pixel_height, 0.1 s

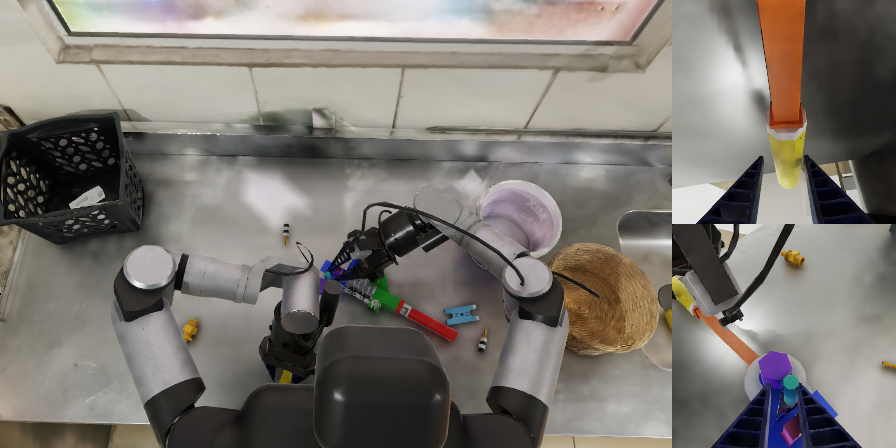R 7 1110 358, -80 48 -36, -42 -2 91, 24. L -95 1149 134, -15 91 -39, 93 0 -36, 36. Camera 1181, 1 92 40, 100 -1 0

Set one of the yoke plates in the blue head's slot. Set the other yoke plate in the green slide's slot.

R336271089502499500499 L284374052502501499501
